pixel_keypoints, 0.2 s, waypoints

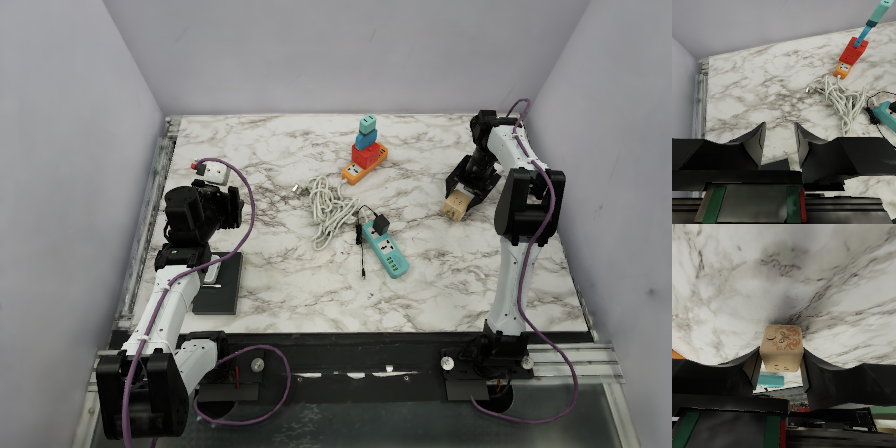R 339 -66 1091, 0 50 87, 77 56 -32, 58. L -243 -56 924, 21 -63 75, 97 20 -11, 45. Camera 960, 0 -49 -87

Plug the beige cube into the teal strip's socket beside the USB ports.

R640417481622451479631466487 L373514500409468500383460500
